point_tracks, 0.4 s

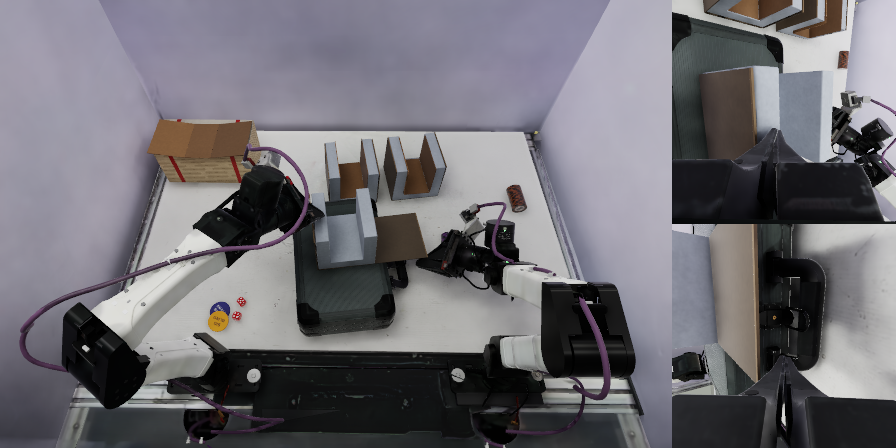R 206 89 976, -72 -16 68, 59 39 71, 0. L -39 -25 861, 49 -29 82, 70 -44 -57, 0. Camera 949, -2 -54 -84
0: (469.9, 273.3, 0.895)
1: (420.7, 259.9, 0.969)
2: (424.3, 262.6, 0.984)
10: (283.8, 229.3, 0.762)
11: (320.8, 210.0, 0.856)
12: (314.4, 214.3, 0.867)

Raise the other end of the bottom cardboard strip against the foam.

0: (472.8, 272.3, 0.881)
1: (422.3, 260.8, 0.955)
2: (426.0, 263.8, 0.969)
10: (283.4, 231.3, 0.766)
11: (319.9, 214.2, 0.862)
12: (313.4, 218.5, 0.872)
